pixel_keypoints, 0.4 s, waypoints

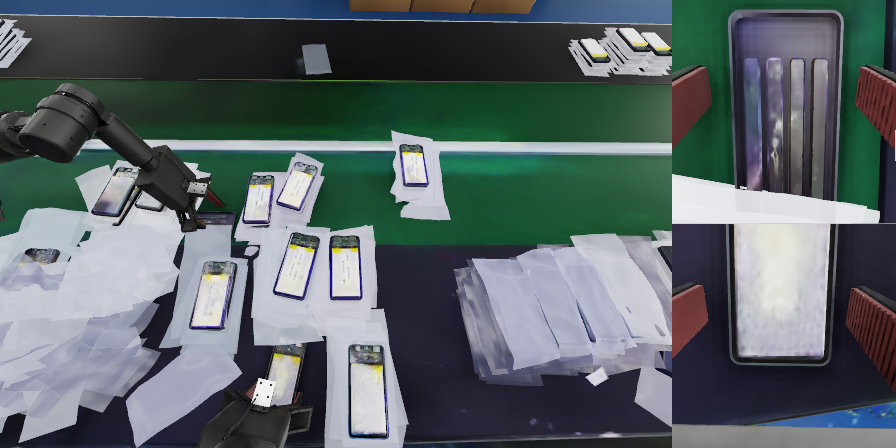R -112 321 557, 2 24 97, 98 17 -6, 80. L -304 -10 750, 24 48 84, -2 87 -49, 81. Camera 667, 2 -49 -87

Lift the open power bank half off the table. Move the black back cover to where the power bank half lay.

R425791510416744508469762507 L351456506377524503387470508
